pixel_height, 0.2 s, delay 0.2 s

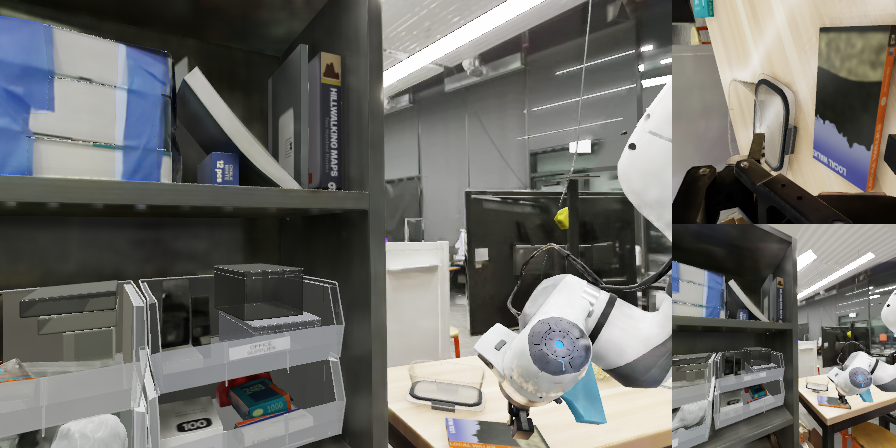R 333 323 770, 18 53 83, -12 85 -52, 88. Camera 449, 0 -2 100, 100 1 0

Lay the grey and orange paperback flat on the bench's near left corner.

R511401124498499500501
